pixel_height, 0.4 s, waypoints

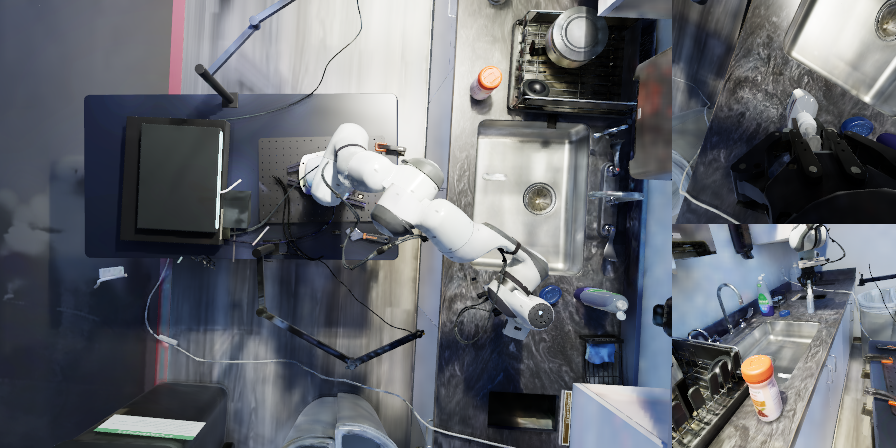R 473 1858 -233, 0 100 -1, 91 1 42, 27. Camera 2157, -4 100 1, 100 4 0

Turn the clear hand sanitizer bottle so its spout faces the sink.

R512300300501413499473
